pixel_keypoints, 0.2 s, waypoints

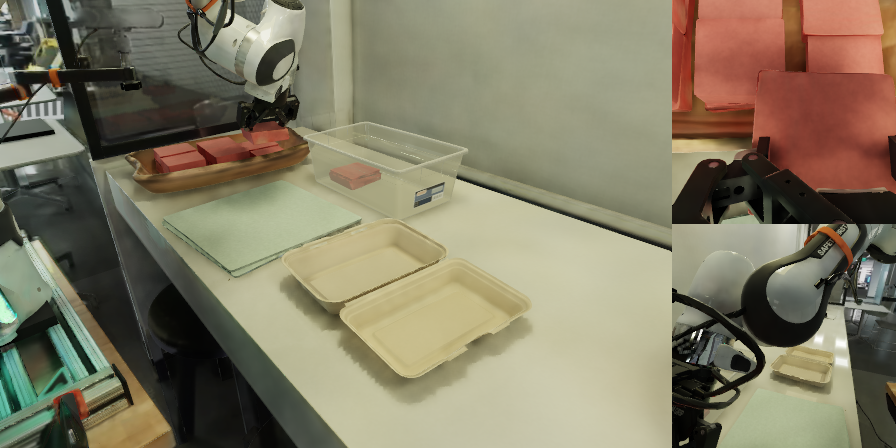R -175 -221 1116, -24 56 79, 87 -23 43, 78. Camera 409, -5 -89 -45

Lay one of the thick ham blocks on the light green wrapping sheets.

R432316423415381438438373424
